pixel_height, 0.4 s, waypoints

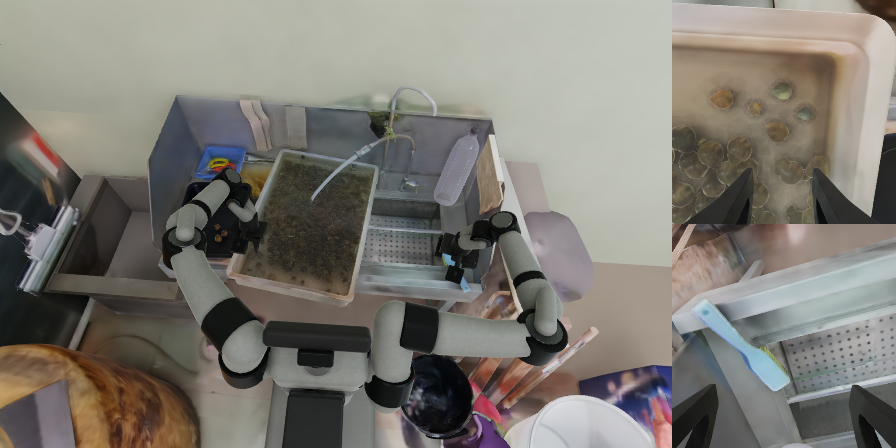R 370 1000 466, 1 100 0, -94 0 35, 70. L -243 1059 529, -5 94 -34, -99 1 16, 31. Camera 1277, 2 86 51, 100 -3 0

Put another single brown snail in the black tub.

R451261277500500500501 L272264162497507500501
